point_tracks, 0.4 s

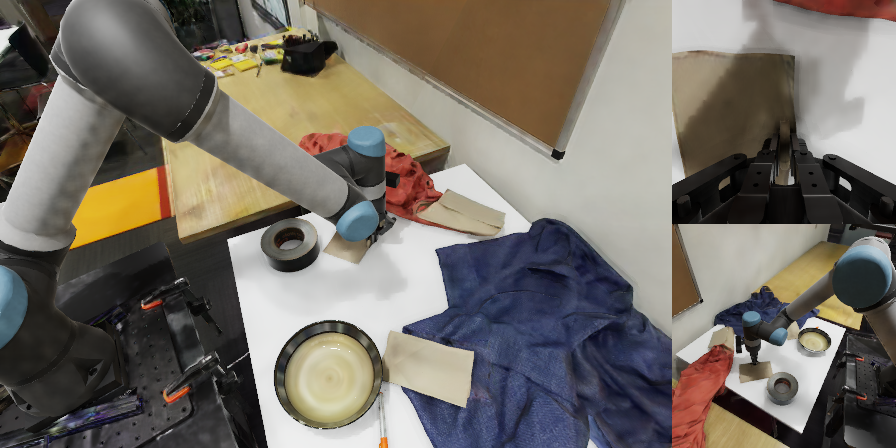R 92 30 927, 10 70 71, 88 27 -39, 9. Camera 711, -10 -70 -71
0: (369.7, 201.2, 0.841)
1: (366.3, 233.9, 0.933)
2: (376.5, 237.0, 0.921)

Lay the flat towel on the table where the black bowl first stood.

0: (369.4, 194.3, 0.825)
1: (367.2, 228.7, 0.914)
2: (374.5, 231.0, 0.906)
